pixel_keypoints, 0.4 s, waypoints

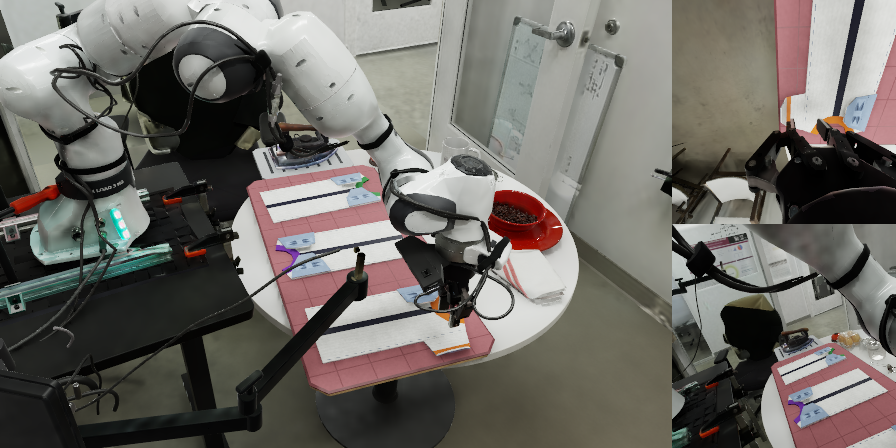R 225 178 1100, 1 81 58, -28 -56 78, 44. Camera 894, 0 -81 -59

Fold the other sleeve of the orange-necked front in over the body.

R631603486630687489616652488
